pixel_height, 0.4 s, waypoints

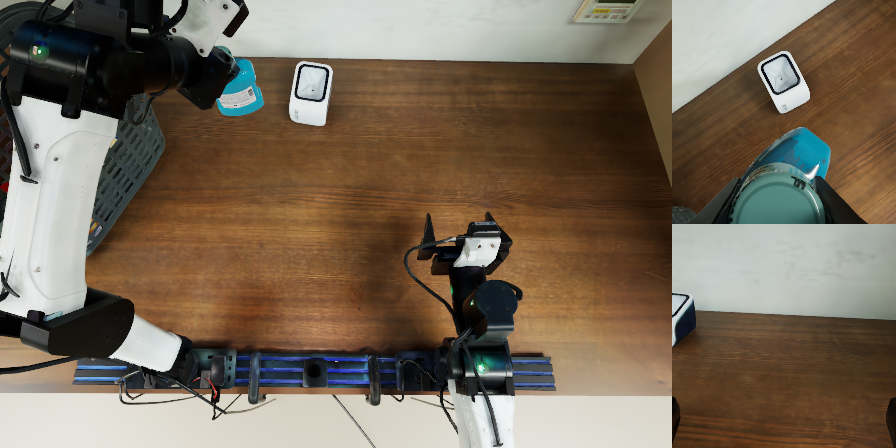R 221 660 269, 0 9 100, 100 -4 0, 96. L -150 449 410, 29 71 64, 80 18 -57, 34. Camera 843, 1 93 37, 100 -1 0

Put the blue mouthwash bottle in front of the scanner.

R458220182 L324092303483506499466
